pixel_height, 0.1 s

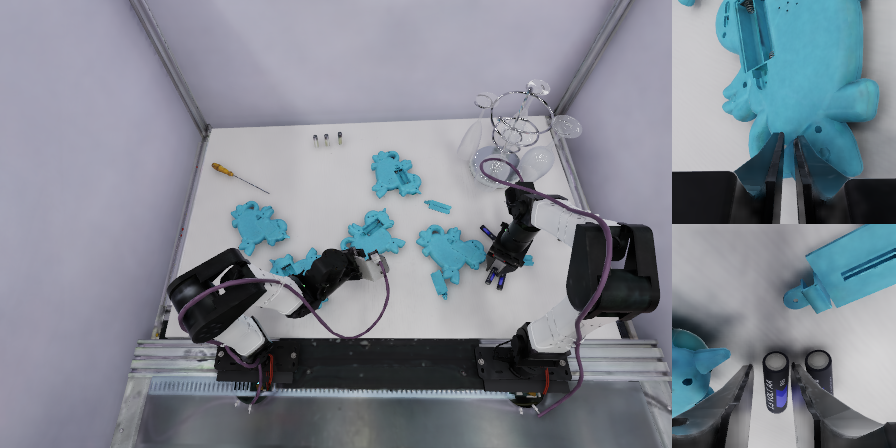R 350 916 369, 0 100 0, 82 0 -58, 22. L -11 888 415, 57 44 70, 34 65 -68, 7. Camera 934, -6 87 49, 100 6 0

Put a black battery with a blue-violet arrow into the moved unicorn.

R495268017500500500478 L350259021491500510501
